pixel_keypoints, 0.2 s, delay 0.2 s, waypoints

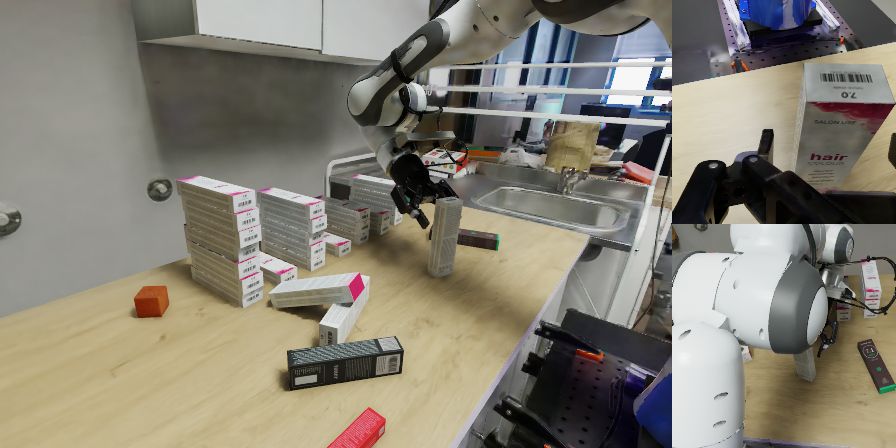R 219 -2 735, 39 79 -48, -87 15 -46, 85. Camera 365, 2 -94 -35

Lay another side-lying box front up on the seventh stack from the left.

R579436493617497476601502512
